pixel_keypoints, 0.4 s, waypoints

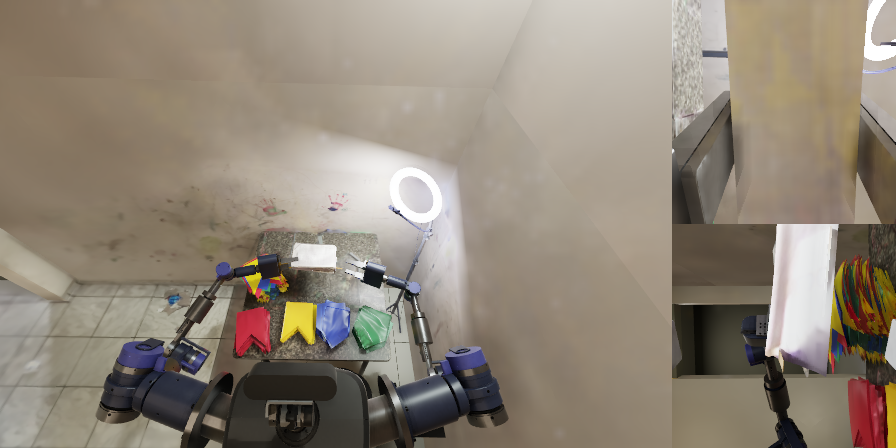R 58 200 1278, -94 -28 22, 0 63 78, 85. L -191 181 1298, 96 -15 22, 7 -64 -76, 40. Camera 1356, 2 -63 -78

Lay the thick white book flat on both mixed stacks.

R537576500513556504512571496 L436564499461555510461558487
